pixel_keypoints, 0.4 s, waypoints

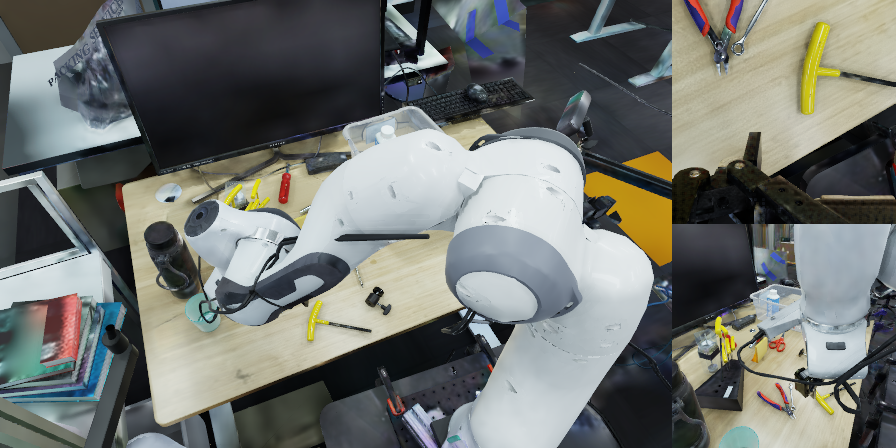R -105 174 947, 29 54 79, 96 -14 -26, 88. Camera 1004, 0 -61 -79

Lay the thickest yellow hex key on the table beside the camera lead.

R428584502425626500474621500
